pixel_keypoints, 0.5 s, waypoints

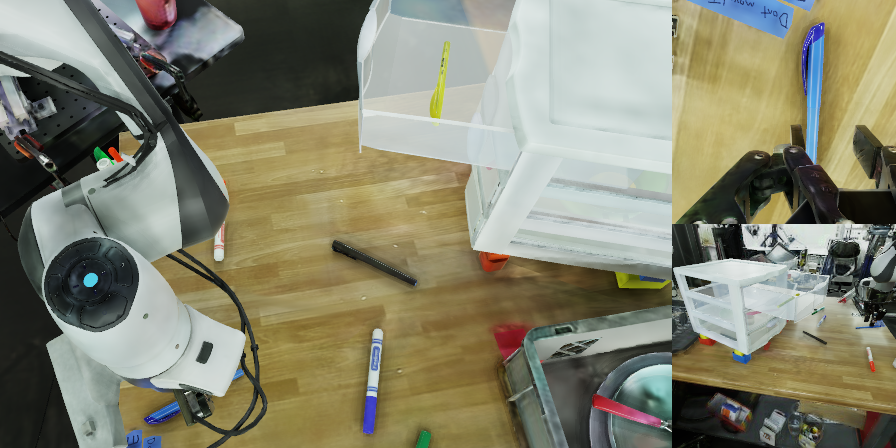R -179 202 726, -1 47 88, -47 -78 41, 36. Camera 777, 1 -47 -88

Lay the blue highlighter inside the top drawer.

R344715529373776527359723523
